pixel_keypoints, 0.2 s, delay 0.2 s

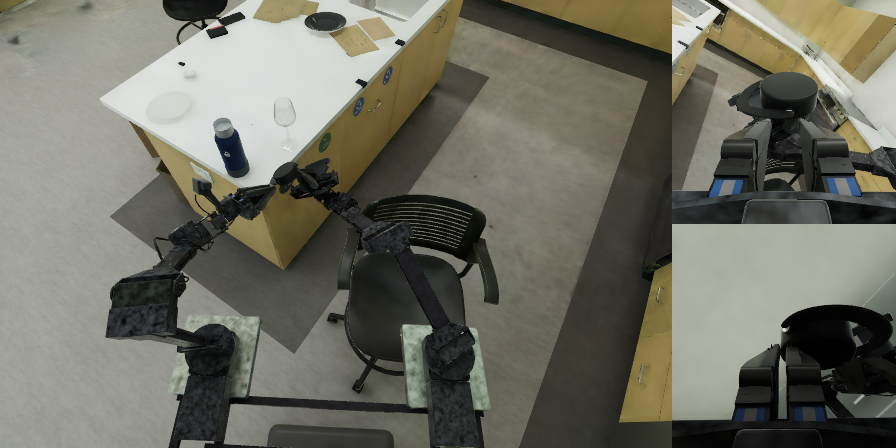R -102 -141 959, -42 -35 -84, -90 29 33, 5. L -181 -95 952, 72 -60 36, 58 24 -78, 27. Camera 1112, 0 -51 -86

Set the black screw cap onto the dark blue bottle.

R483451500466421501460424499 L401482503440446505434441499
